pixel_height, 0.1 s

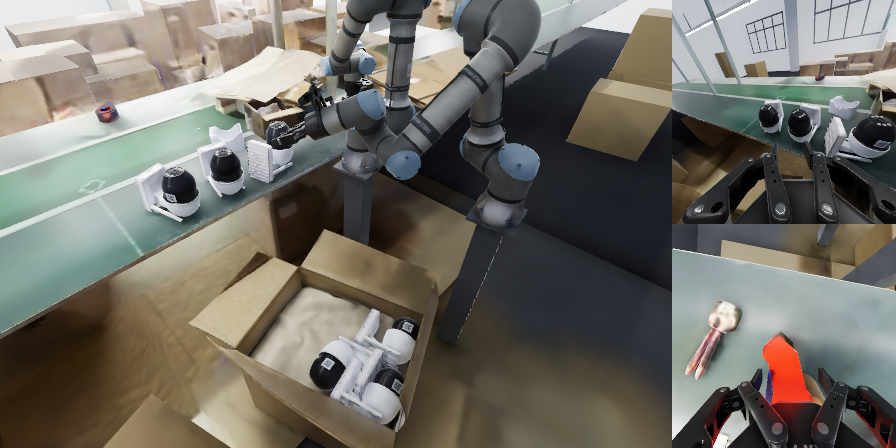R 75 713 1619, 0 100 0, -56 0 -83, 87. L -170 483 923, -87 44 22, 30 12 95, 44. Camera 756, 0 66 75, 100 0 0

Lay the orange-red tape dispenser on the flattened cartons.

R352114044500500500497 L279140273500500500501
